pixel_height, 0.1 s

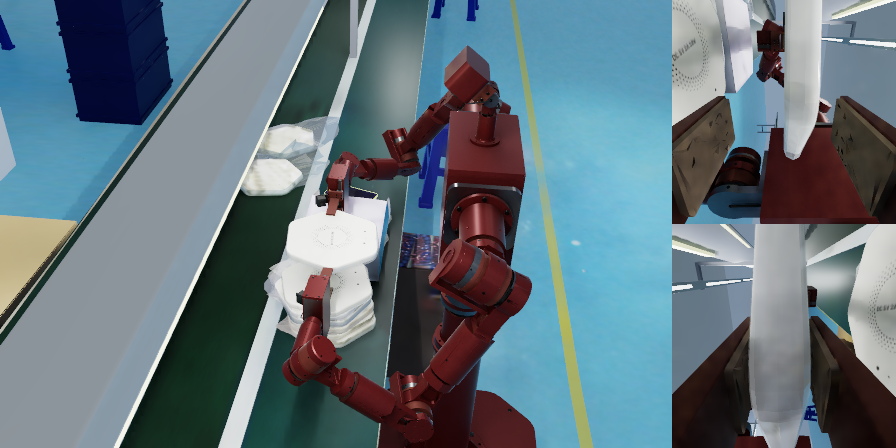R -12 1056 1577, -17 1 -98, 0 100 1, 20. L -20 1069 1332, 20 0 98, 0 -100 0, 47. Camera 1300, 0 56 83, 100 0 0

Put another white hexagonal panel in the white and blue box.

R331216246500500500481 L327282231500500500499
